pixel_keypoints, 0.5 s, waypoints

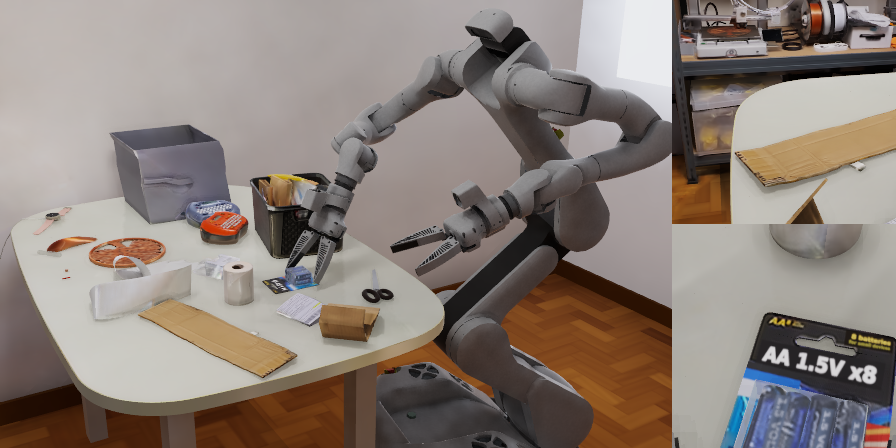R -83 124 2032, -42 91 -6, -66 -25 71, 98. L 153 75 1704, -88 45 -17, -33 -33 88, 119. Camera 841, 0 -94 -34

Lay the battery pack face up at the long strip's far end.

R486510499475579507458567492 L618515500557534502586571498
